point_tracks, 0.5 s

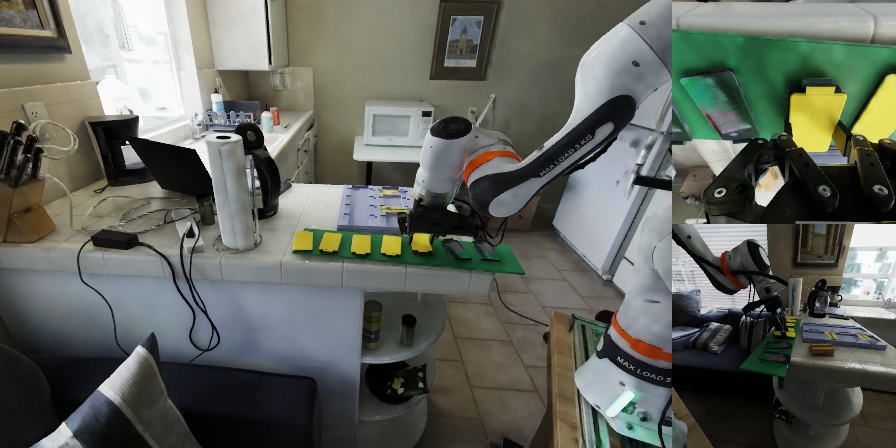R 220 41 864, 2 63 77, -100 -6 8, 48. Camera 460, 1 -89 -45
0: (429.5, 209.1, 0.771)
1: (433.9, 240.7, 0.861)
2: (407.4, 239.1, 0.866)

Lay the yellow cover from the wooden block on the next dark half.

0: (429.7, 209.2, 0.771)
1: (437.2, 241.0, 0.860)
2: (404.9, 239.1, 0.867)
